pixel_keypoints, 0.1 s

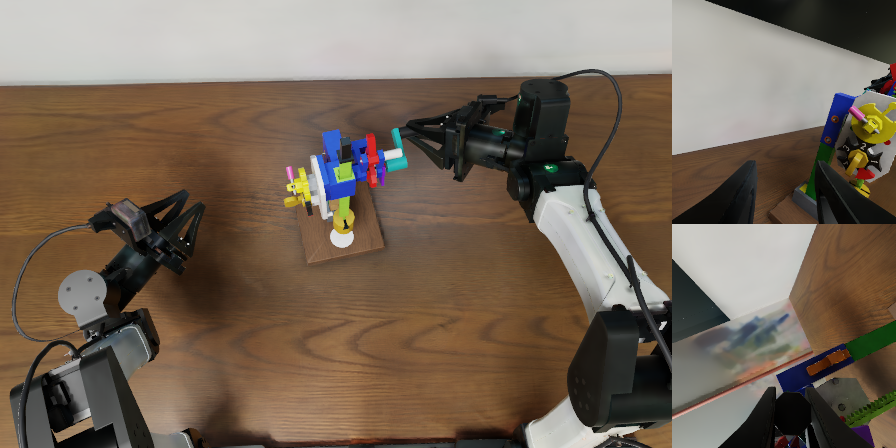R 119 -141 780, -85 -29 45, 11 73 68, 16. L -213 -30 754, 61 -77 19, 76 50 -41, 32. Camera 932, 0 -38 -93

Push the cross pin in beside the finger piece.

R651397520576364531576381515 L299566500367483499342456501
